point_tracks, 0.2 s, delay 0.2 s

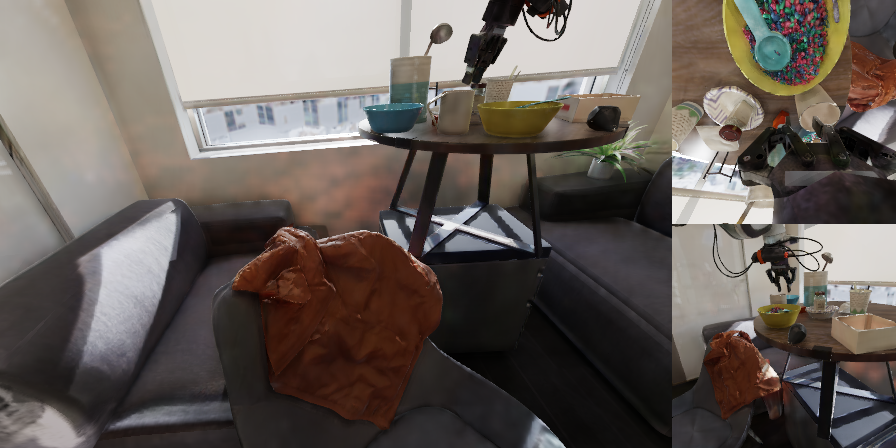R 344 -366 683, -14 74 66, -77 34 -54, 40. Camera 148, -6 -88 -47
0: (497.9, 20.2, 0.604)
1: (478.2, 78.4, 0.699)
2: (466.3, 79.5, 0.666)

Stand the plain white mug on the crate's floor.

0: (488.2, 41.8, 0.630)
1: (470.6, 95.1, 0.726)
2: (458.8, 96.9, 0.693)
